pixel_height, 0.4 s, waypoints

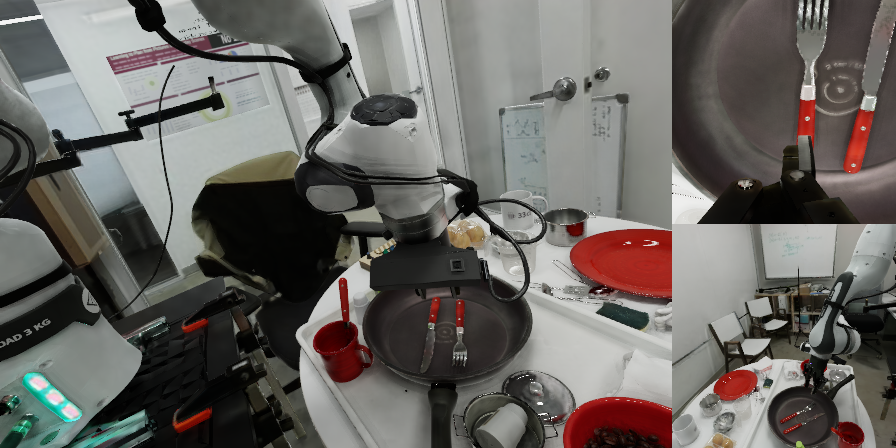R 80 346 480, 11 94 31, -94 0 33, 44. Camera 498, -10 35 93, 96 28 0

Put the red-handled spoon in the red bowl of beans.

R387260222501502500501
